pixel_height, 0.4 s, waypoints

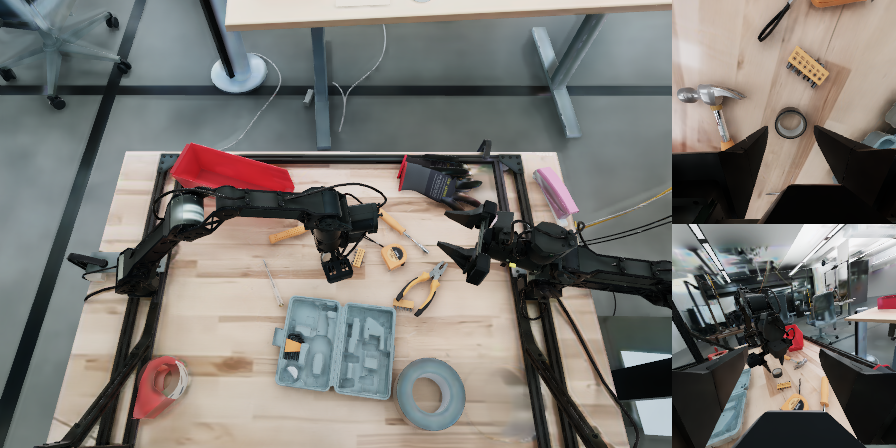R 214 805 371, -94 -5 33, 31 25 92, 80. L -33 973 387, 0 100 1, 31 1 -95, 57. Camera 1014, -1 90 43, 100 2 0

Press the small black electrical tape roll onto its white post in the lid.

R447230209 L329256025500500500499
